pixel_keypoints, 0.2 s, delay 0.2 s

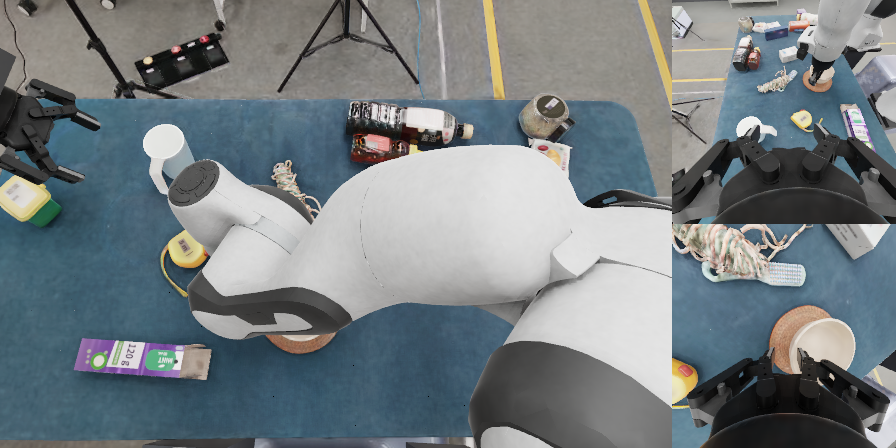R -112 111 799, 17 49 86, 76 49 -43, 36. L -383 -112 681, 63 33 70, -6 93 -37, 84. Camera 844, 1 -36 -93

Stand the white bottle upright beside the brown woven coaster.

R418552500429582498448605501 L162333500242439499262347501
